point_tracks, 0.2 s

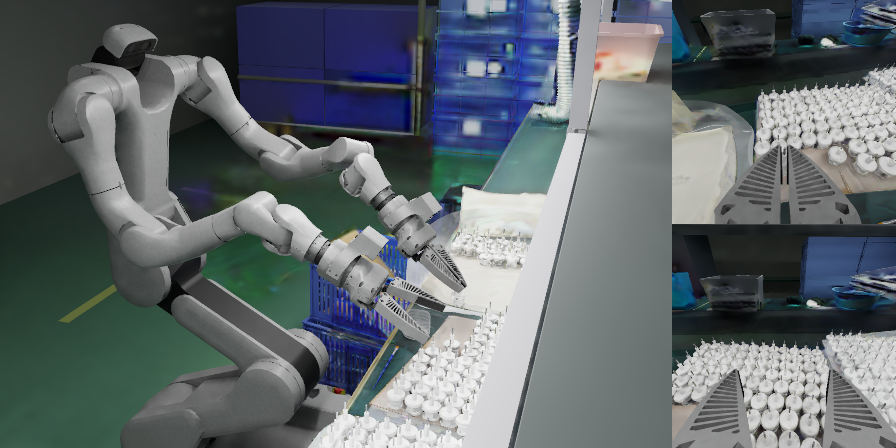R 181 184 1438, 84 52 -15, -36 33 -87, 119. L 272 135 1686, 64 75 -18, -56 29 -78, 7. Base. Camera 808, 0 -94 -34
0: (377.8, 287.3, 1.456)
1: (440.6, 305.7, 1.499)
2: (422.3, 338.4, 1.378)
10: (423.0, 244.1, 1.708)
11: (456.2, 287.1, 1.676)
12: (461.6, 282.7, 1.697)
base: (0.000, 0.000, 0.000)

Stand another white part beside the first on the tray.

0: (377.7, 287.5, 1.456)
1: (440.5, 305.8, 1.499)
2: (422.2, 338.5, 1.378)
10: (421.7, 258.1, 1.669)
11: (455.1, 302.6, 1.636)
12: (460.3, 298.6, 1.655)
